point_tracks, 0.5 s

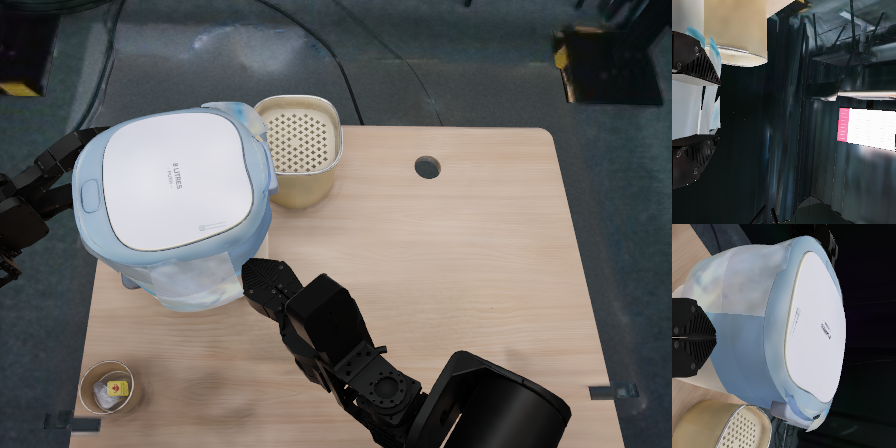R -97 58 666, -62 -41 67, 73 -60 32, 0. L -279 -94 710, 77 -56 29, 1 -45 -89, 47. Camera 855, 7 -41 -91
0: (314.7, 325.3, 0.586)
1: (248.0, 277.5, 0.663)
2: (261.1, 267.1, 0.670)
10: (28.2, 201.9, 0.675)
11: (107.0, 134.2, 0.680)
12: (125.0, 164.4, 0.740)

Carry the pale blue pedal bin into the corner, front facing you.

0: (312.2, 320.8, 0.579)
1: (243.7, 271.2, 0.653)
2: (257.0, 260.7, 0.660)
10: (41.6, 209.7, 0.675)
11: (123.0, 145.5, 0.678)
12: (139.9, 175.0, 0.737)
